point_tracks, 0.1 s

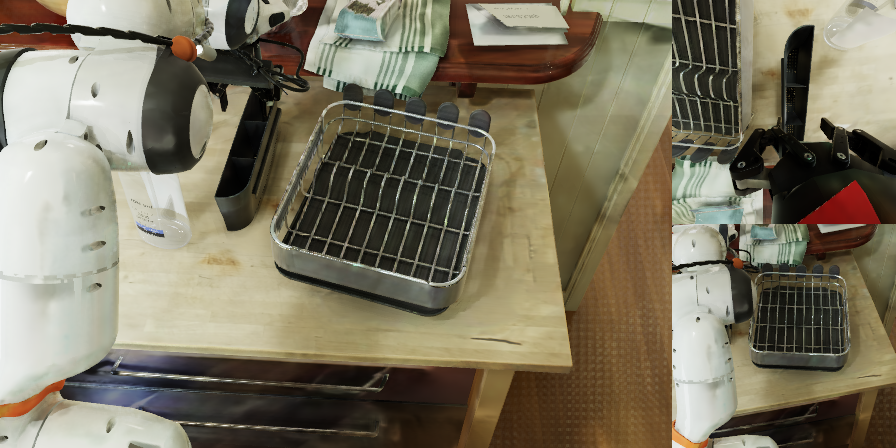R -159 -202 1300, 0 60 80, -99 -13 10, 72. Camera 1050, 0 -62 -78
0: (238.3, 55.7, 1.204)
1: (270.9, 112.2, 1.295)
2: (220.0, 106.3, 1.304)

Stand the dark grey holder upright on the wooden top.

0: (234.8, 39.6, 1.171)
1: (268.3, 100.0, 1.260)
2: (216.4, 94.3, 1.269)
